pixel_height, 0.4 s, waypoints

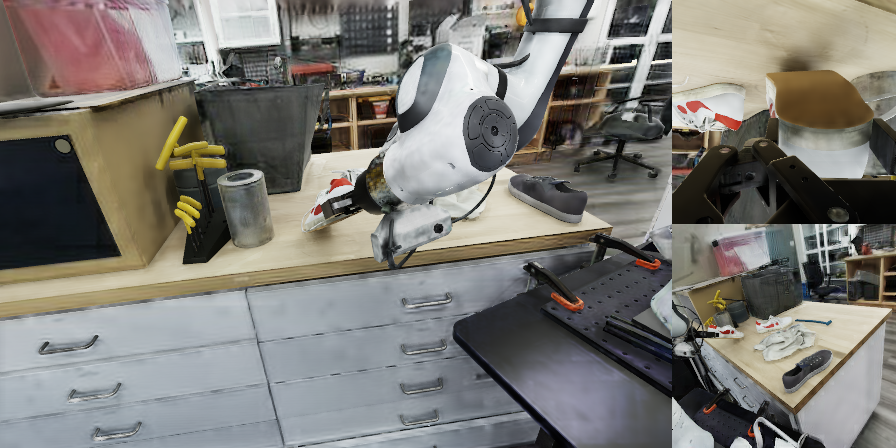R -2 266 569, -42 54 73, -87 0 -50, 66. Camera 384, -3 47 88, 100 7 0

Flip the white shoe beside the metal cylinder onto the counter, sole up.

R333198126532464449460
